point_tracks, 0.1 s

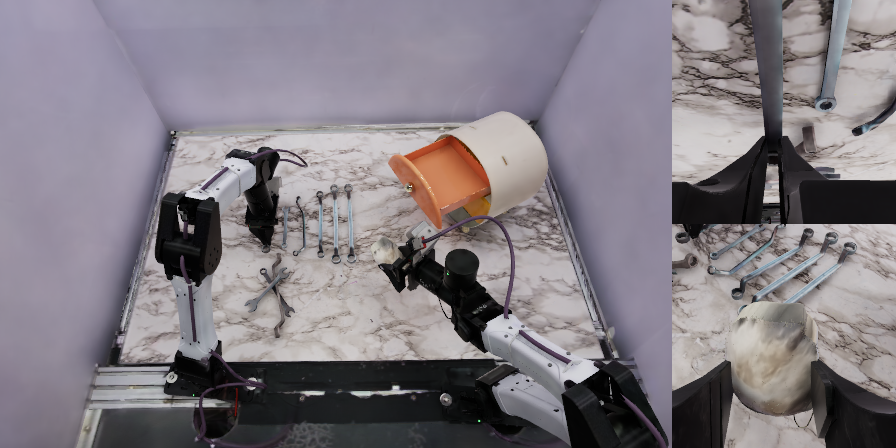R 124 73 904, -67 -47 57, 72 -61 33, 54. L -179 38 1055, 5 55 83, 100 0 -6, 11. Camera 954, -3 -52 -85
0: (435.9, 287.6, 0.836)
1: (380.7, 267.9, 0.892)
2: (403.0, 246.6, 0.916)
10: (257.0, 211.8, 0.955)
11: (272.9, 238.6, 1.054)
12: (261.1, 238.6, 1.056)

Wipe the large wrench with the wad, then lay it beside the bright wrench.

0: (434.9, 286.5, 0.837)
1: (380.0, 268.4, 0.894)
2: (400.2, 248.0, 0.919)
10: (258.3, 214.0, 0.977)
11: (270.7, 239.0, 1.079)
12: (263.2, 239.0, 1.079)
